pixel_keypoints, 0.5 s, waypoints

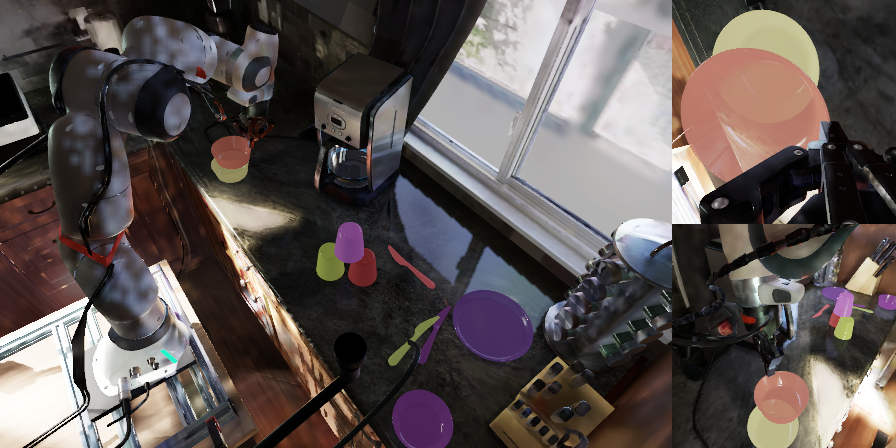R -258 -246 1242, -23 68 70, 94 -3 34, 2. Camera 915, 0 -65 -76

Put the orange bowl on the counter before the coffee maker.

R437370447431422451435422449
